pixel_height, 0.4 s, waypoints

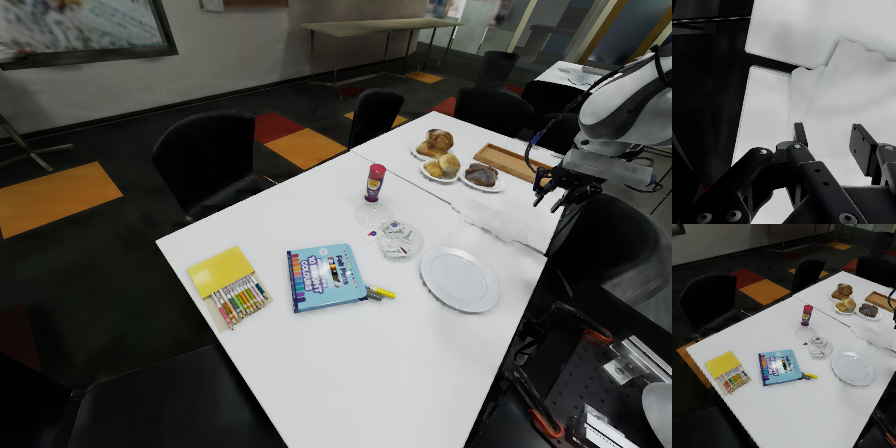R 599 397 506, 0 100 -2, -85 1 52, 39. Camera 518, 5 71 70, 100 -7 0

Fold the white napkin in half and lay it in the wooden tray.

R527231017501506500499
